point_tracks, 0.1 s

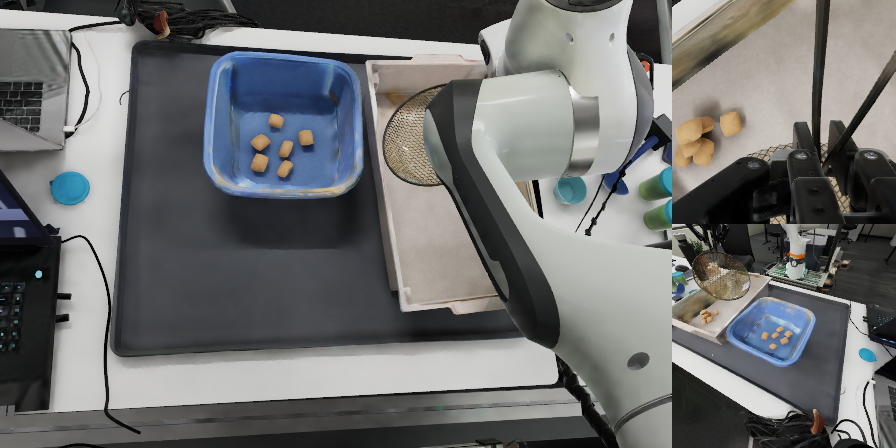R 252 -113 677, 18 24 95, -50 86 -12, 14. Camera 855, 16 -23 -96
0: (517.7, 112.1, 0.562)
1: (506.6, 140.4, 0.679)
2: (496.3, 159.3, 0.675)

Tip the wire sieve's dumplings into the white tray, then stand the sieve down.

0: (504.3, 142.9, 0.557)
1: (481.1, 167.7, 0.675)
2: (473.9, 178.0, 0.673)
